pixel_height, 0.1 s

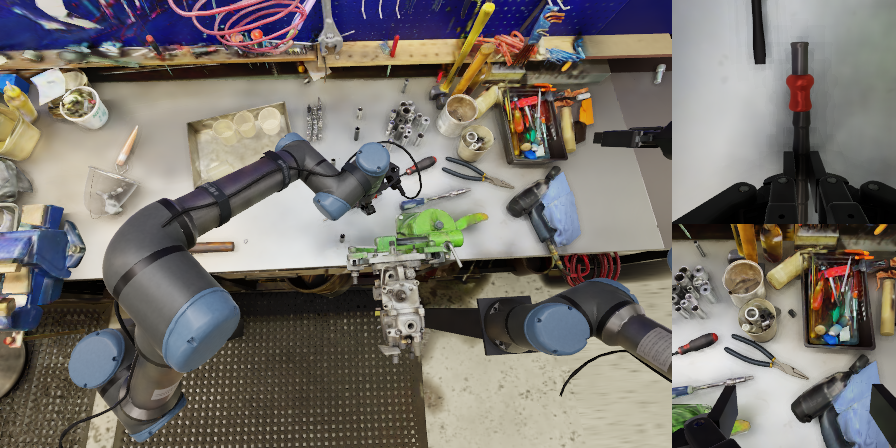R 567 561 329, -5 86 50, 100 1 8, 88. L 95 956 319, -1 100 0, 44 0 -90, 11. Camera 985, 2 97 25, 100 -2 0

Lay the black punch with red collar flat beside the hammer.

L360201049501500499489
